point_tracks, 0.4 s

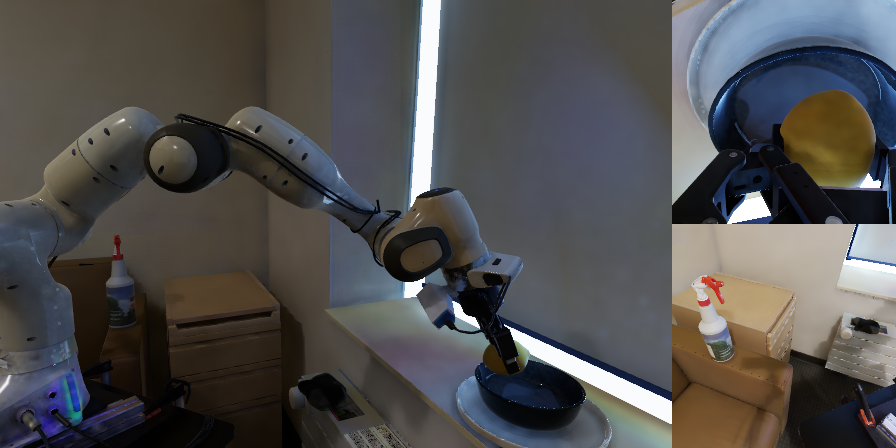R 317 253 764, 42 89 18, 1 -20 98, 59. Camera 516, 0 -99 -14
0: (483.0, 304.6, 0.743)
1: (514.4, 371.4, 0.726)
2: (497.8, 349.2, 0.803)

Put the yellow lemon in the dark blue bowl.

0: (502.1, 335.0, 0.748)
1: (531.6, 392.6, 0.754)
2: (520.9, 380.9, 0.791)
